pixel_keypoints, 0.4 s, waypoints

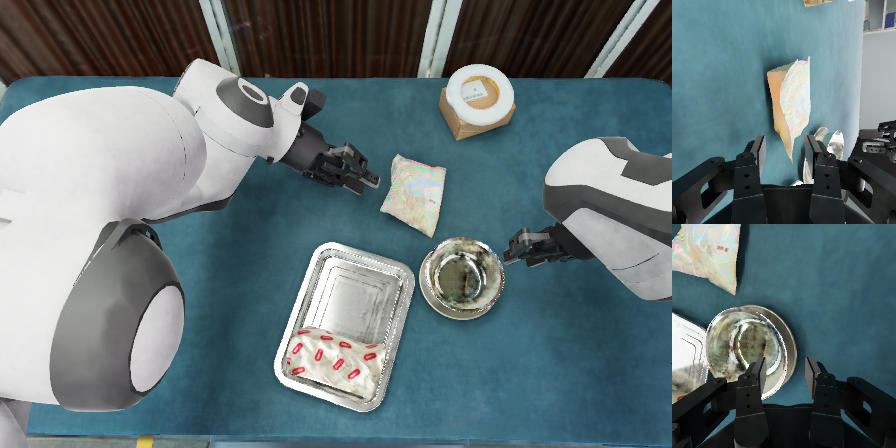R 290 51 765, -34 33 88, 94 10 32, 36. L 45 -72 852, 80 41 45, 54 -17 -82, 37. Camera 831, -1 -37 -93

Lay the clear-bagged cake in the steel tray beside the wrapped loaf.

R756513472680551475707556473 L469389498536432499517444498
